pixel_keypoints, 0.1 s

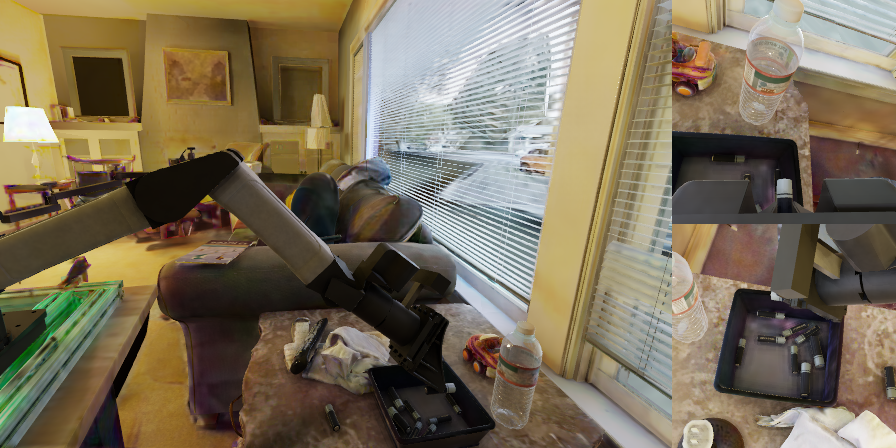R 163 261 539, 80 59 12, 17 -3 -98, 12. Camera 500, 3 -97 -26

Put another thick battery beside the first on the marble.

R537638474595688472603698480
